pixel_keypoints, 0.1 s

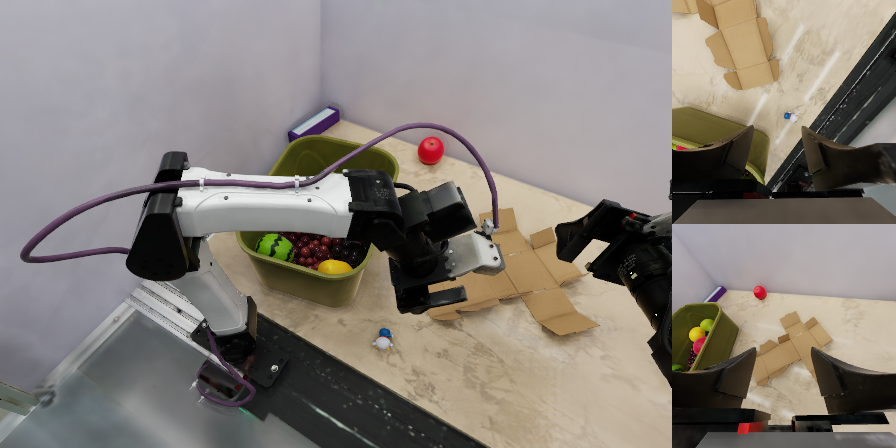R 388 18 552, 15 -60 79, 96 27 3, 86. L 139 110 621, 50 49 71, 3 82 -58, 70. Camera 741, 1 -63 -78

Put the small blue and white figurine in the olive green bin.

L551569536571652538569582534
